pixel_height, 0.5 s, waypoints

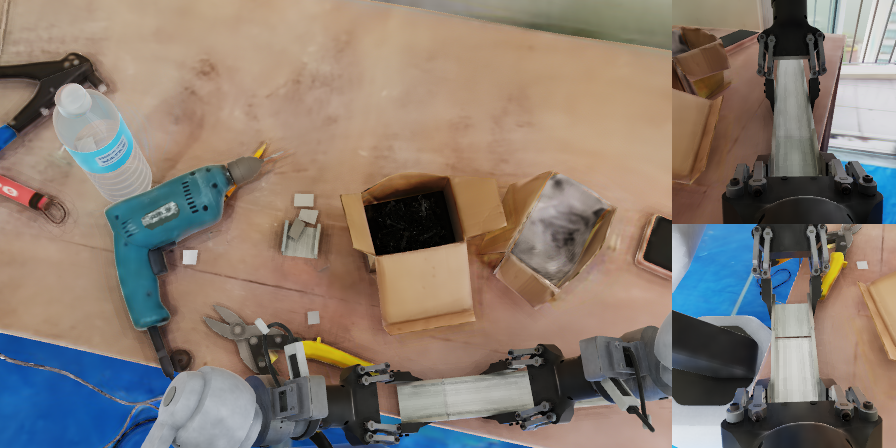R 192 976 102, -62 78 -6, -9 1 100, 50. L 108 967 93, 81 57 9, 10 0 -99, 50. Camera 992, 0 95 32, 100 0 0

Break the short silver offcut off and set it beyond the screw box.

R487396015500500500460 L418404026503500471457
